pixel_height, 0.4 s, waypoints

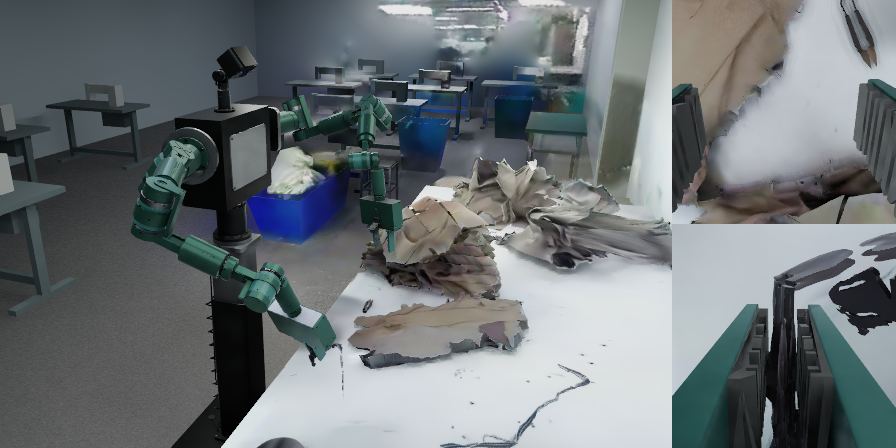R -44 788 1245, 31 88 35, 77 -2 -63, 11. L 163 753 1844, 12 99 -4, -67 11 74, 56. Camera 1015, 0 34 94, 100 0 0

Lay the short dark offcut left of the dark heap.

R318389123495501506489 L393265190497553486499
